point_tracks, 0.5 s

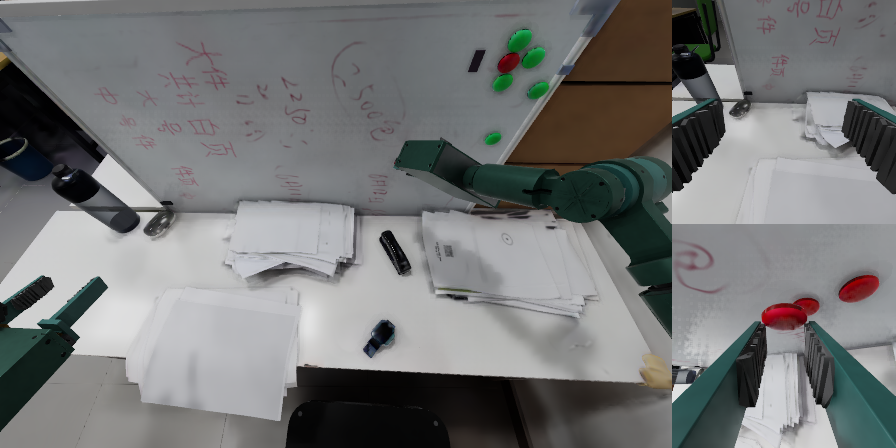R 141 -114 515, -33 -29 90, 86 30 42, 26. L -390 93 374, 7 -57 82, 100 0 -9, 80. Camera 634, -4 -53 -85
0: (450.5, 174.2, 0.408)
1: (397.9, 162.5, 0.506)
2: (415.0, 171.5, 0.525)
10: (-36.2, 375.3, 0.276)
11: (98.7, 288.8, 0.369)
12: (36.5, 287.5, 0.378)

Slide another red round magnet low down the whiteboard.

0: (446.7, 161.8, 0.421)
1: (398.3, 154.1, 0.522)
2: (411.2, 161.2, 0.536)
10: (-36.2, 375.3, 0.276)
11: (98.7, 288.8, 0.369)
12: (36.5, 287.6, 0.378)
